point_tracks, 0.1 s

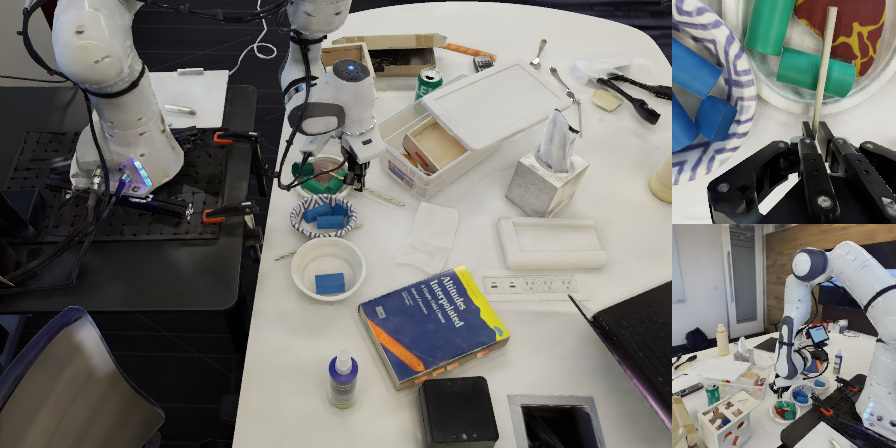R 55 -92 1368, 7 58 81, 38 -77 52, 12. Camera 1076, 0 -59 -81
0: (357.4, 150.2, 1.270)
1: (356.9, 190.0, 1.359)
2: (361.7, 180.1, 1.376)

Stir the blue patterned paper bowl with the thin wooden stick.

0: (357.7, 148.9, 1.267)
1: (357.8, 187.1, 1.359)
2: (360.8, 180.8, 1.369)
